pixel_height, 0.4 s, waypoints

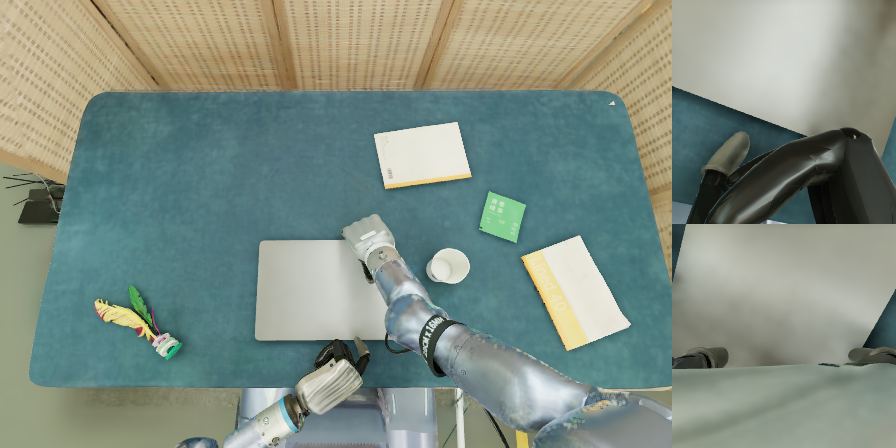R 49 691 95, -11 90 -42, -40 35 85, 95, tips -15 73 132, -26 160 142, -33 74 91, -46 78 77, -59 77 63. L 3 688 -81, 15 91 38, 88 -30 36, 60, tips 7 95 118, 20 145 134, 34 86 85, 42 90 62, 55 91 47. Camera 721, -1 97 25, 100 1 0

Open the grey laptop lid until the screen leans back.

R360265026498499501501i500500500 L340346026500500500497t500499501i500500500
